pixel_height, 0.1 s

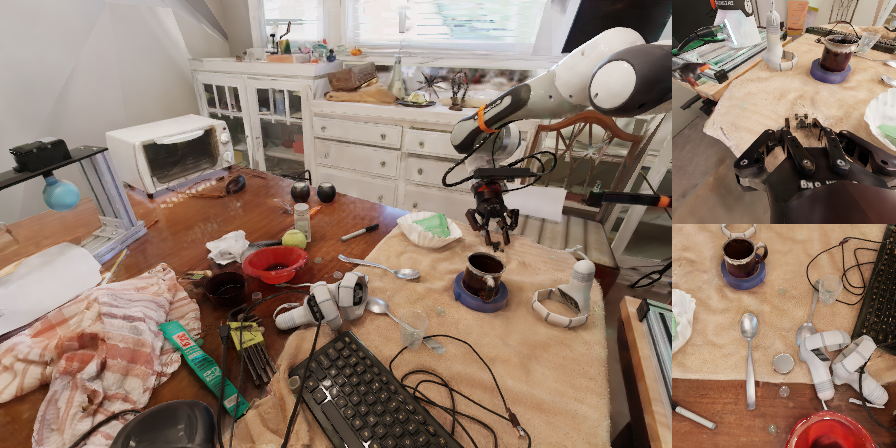R 424 491 717, -4 53 -85, -100 2 6, 40. Camera 512, -1 52 86, 100 1 0

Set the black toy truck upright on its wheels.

R496243015500500503499
